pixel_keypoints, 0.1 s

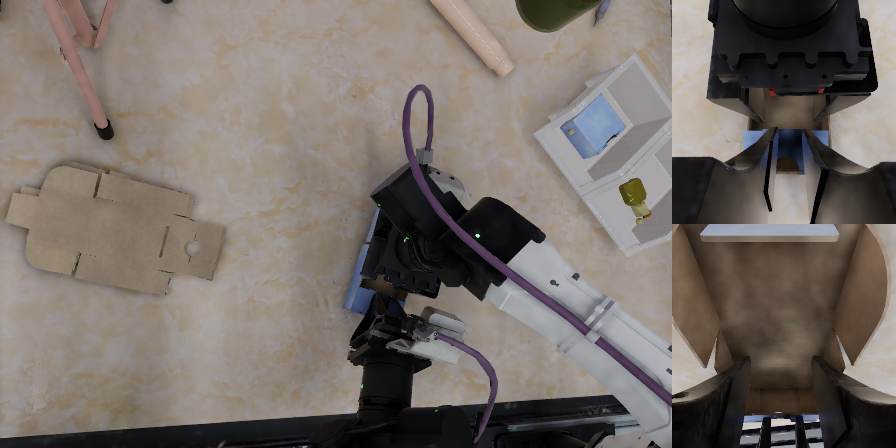R 67 69 723, -23 7 97, 92 33 20, 49. L 64 103 678, 17 -83 54, 92 33 21, 22. Camera 703, 24 -6 -97

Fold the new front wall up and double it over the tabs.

R581577500524562499571587501 L530758515555629514529616515
